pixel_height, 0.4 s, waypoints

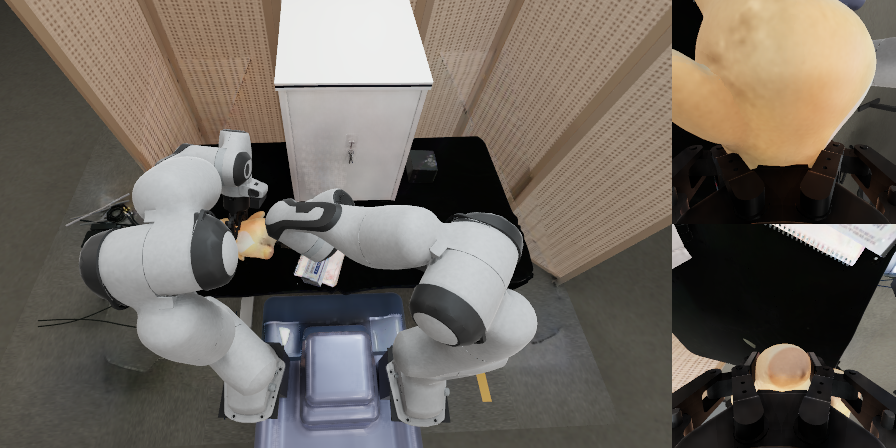R -157 915 511, -58 79 19, 4 26 -96, 50. L -287 921 487, -9 83 -55, -6 -55 -83, 57. Camera 1122, 2 86 51, 100 -2 0

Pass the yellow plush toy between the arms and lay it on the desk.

R280232206500500500535 L237237201501499501463
